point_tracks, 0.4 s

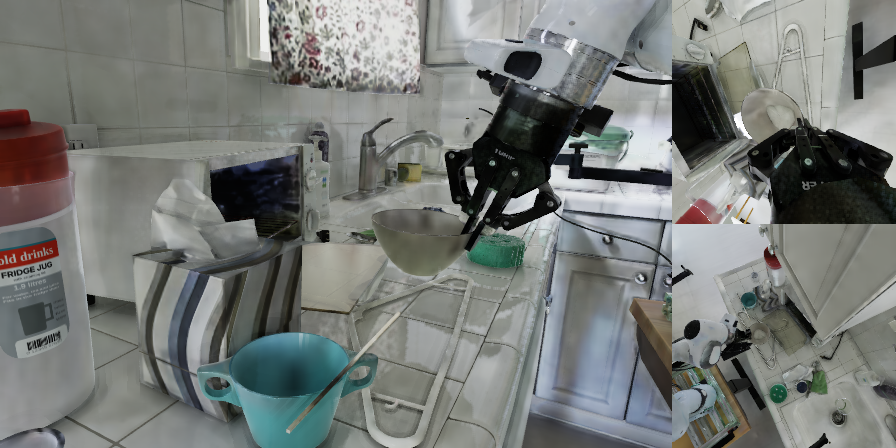R 153 15 510, -32 85 41, 77 49 -41, 4. Camera 257, 2 -97 -24
0: (521.8, 139.7, 0.461)
1: (460.8, 232.4, 0.515)
2: (479.3, 242.8, 0.506)

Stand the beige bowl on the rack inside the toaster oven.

0: (526.3, 137.8, 0.459)
1: (466.6, 232.1, 0.513)
2: (482.5, 240.8, 0.505)
